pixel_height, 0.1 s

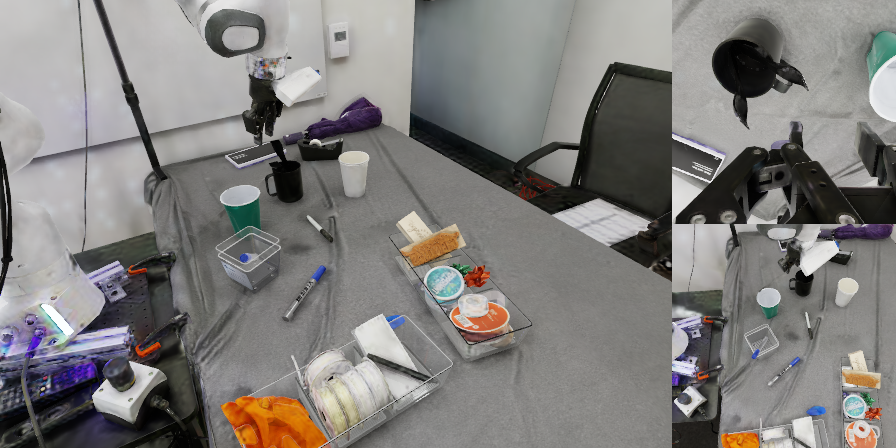R -201 372 942, -21 95 21, -47 10 -88, 41. Camera 610, -3 57 82, 100 6 0

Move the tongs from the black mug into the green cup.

R264129245499484477501
